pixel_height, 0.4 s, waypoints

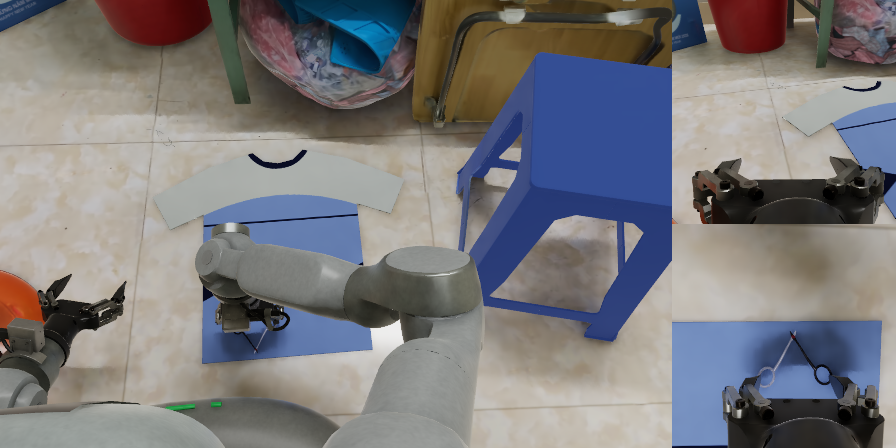R -156 1153 352, 0 100 -1, -100 0 -8, 77. L -417 1029 395, 10 56 82, 99 2 -13, 97. Camera 1167, 0 90 44, 100 0 0

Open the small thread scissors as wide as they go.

R254324017500500500480
